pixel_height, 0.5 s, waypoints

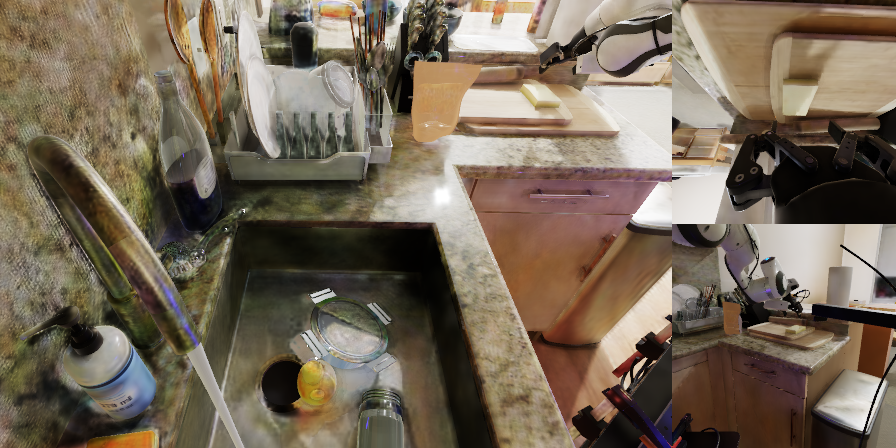R 606 362 1023, -2 78 62, -100 -1 -2, 89. Camera 489, 1 67 74, 100 -2 0

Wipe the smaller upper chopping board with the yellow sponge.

R559073128500501501500
